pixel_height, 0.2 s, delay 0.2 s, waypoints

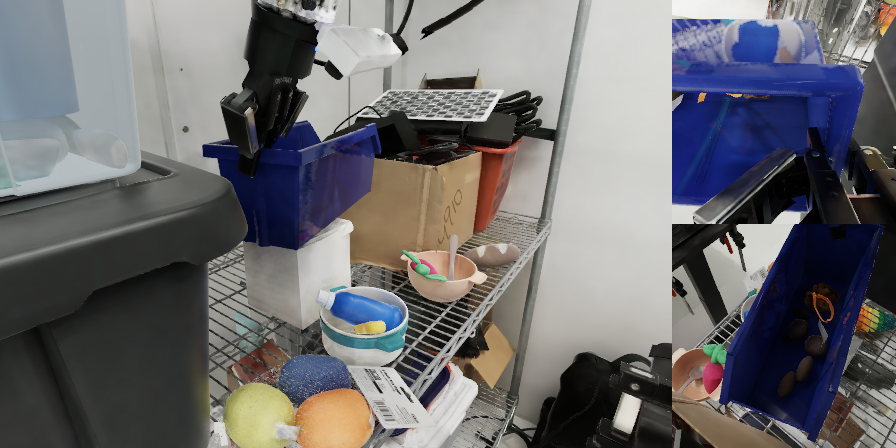R -99 101 466, -33 92 20, -39 6 -92, 17. Camera 380, 0 36 93, 100 1 0

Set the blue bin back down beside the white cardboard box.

R250152290501499498483
